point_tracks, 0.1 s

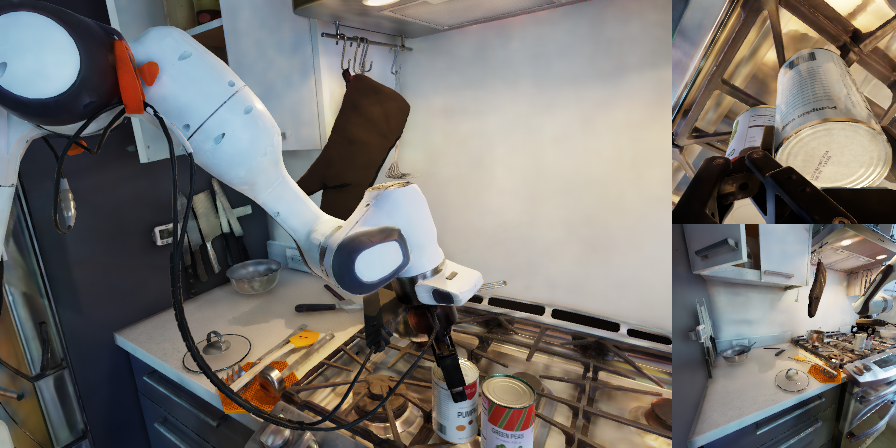R 193 259 640, 34 91 22, 5 -25 97, 75. Camera 564, -8 -96 -26
0: (433.3, 319.0, 0.613)
1: (461.6, 402.2, 0.594)
2: (447.4, 364.6, 0.685)

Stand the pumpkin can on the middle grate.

0: (433.4, 319.0, 0.613)
1: (458.7, 394.5, 0.611)
2: (449.7, 370.6, 0.669)
